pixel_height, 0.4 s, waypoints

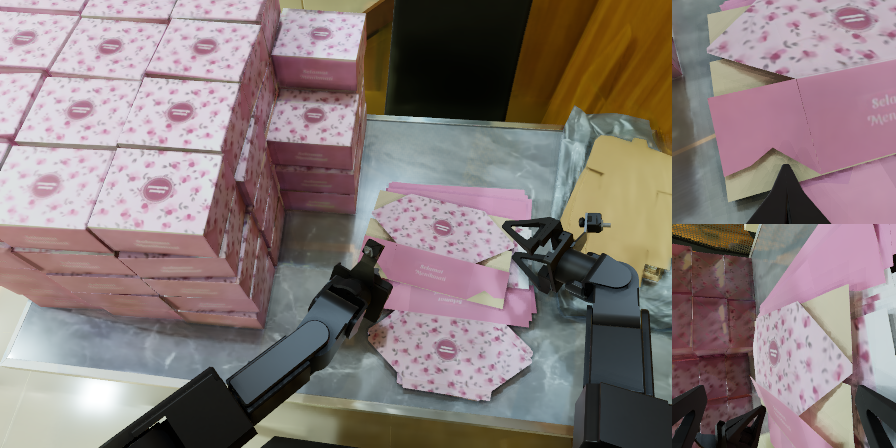R 267 764 359, -67 38 64, 37 91 -16, 99. L 22 810 325, 39 65 65, 85 1 -52, 0. Camera 834, -5 88 47, 100 6 0

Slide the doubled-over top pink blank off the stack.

R506242070500498502500 L377274028500503499500
